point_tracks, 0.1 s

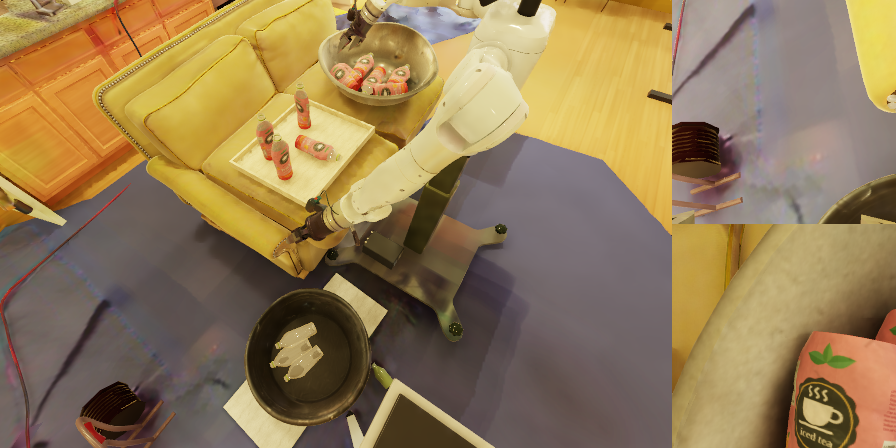R 45 -770 1336, -54 38 75, 56 -50 66, 84. L -119 48 916, -71 37 60, 57 -19 80, 55. Camera 1127, -2 -52 -85
0: (362.4, 27.2, 1.246)
1: (339.6, 52.2, 1.301)
2: (352.2, 49.4, 1.370)
10: (323.8, 225.3, 0.843)
11: (304.9, 237.0, 0.945)
12: (288.3, 242.8, 0.886)

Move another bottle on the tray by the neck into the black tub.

0: (364.4, 27.6, 1.233)
1: (340.5, 52.2, 1.281)
2: (351.7, 49.4, 1.355)
10: (321.8, 218.6, 0.845)
11: (303.6, 230.3, 0.949)
12: (286.6, 236.2, 0.889)
